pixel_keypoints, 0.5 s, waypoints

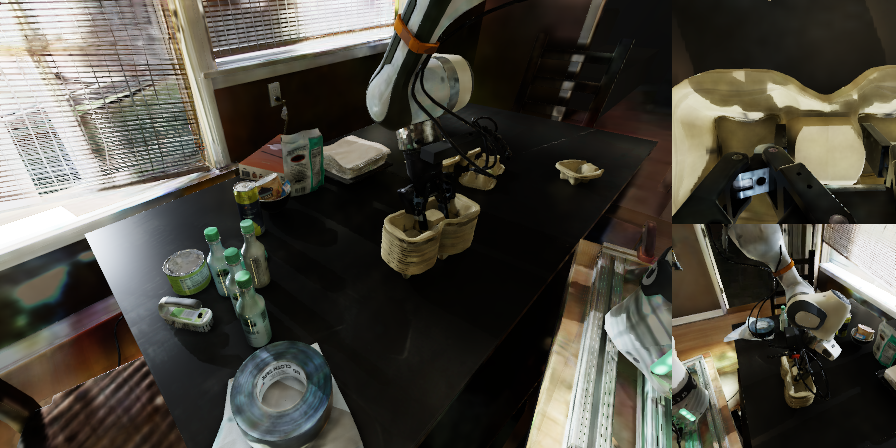R 216 -5 730, 25 93 29, -86 34 -37, 57. Camera 540, -4 -81 -58

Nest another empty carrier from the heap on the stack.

R586427514601501505587510523
